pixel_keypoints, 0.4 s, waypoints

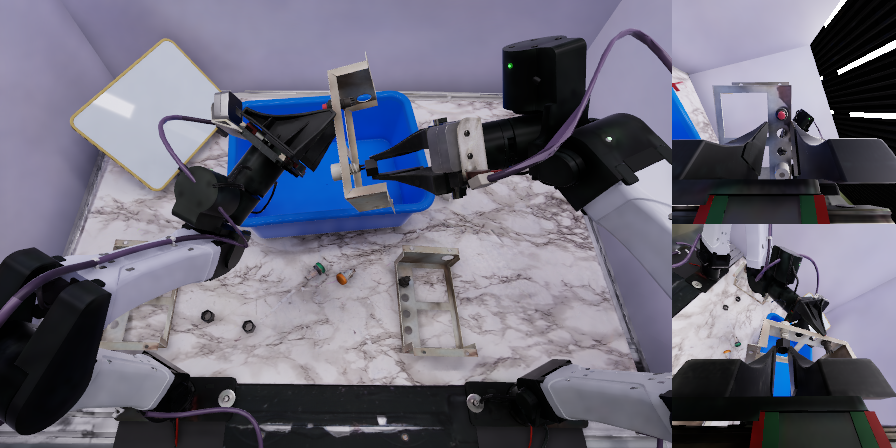R 59 -74 470, -97 17 19, -20 -96 -21, 20. L -15 -142 507, 62 -78 -6, -24 -11 -96, 37. Camera 715, 1 -47 -89

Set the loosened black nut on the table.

R701392529606430573604409594 L436448501487343536491351467
